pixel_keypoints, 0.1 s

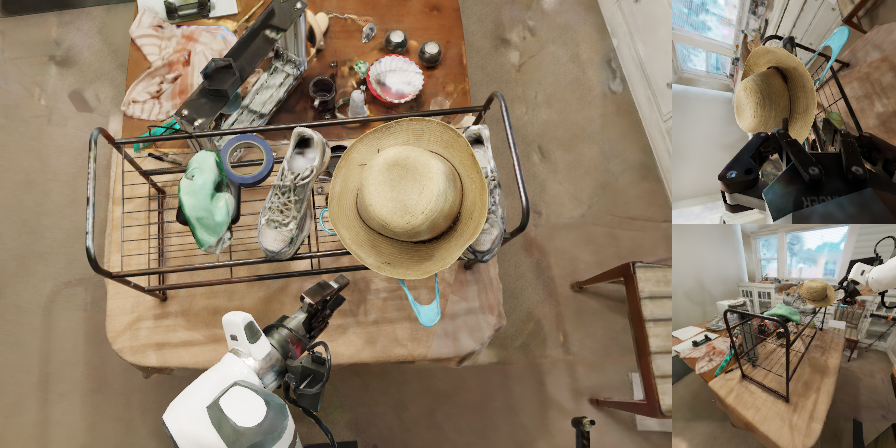R 7 115 847, 65 -51 57, -11 67 73, 51. Camera 1260, 0 -27 -96

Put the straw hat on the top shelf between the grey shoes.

R456666498507585501503617496
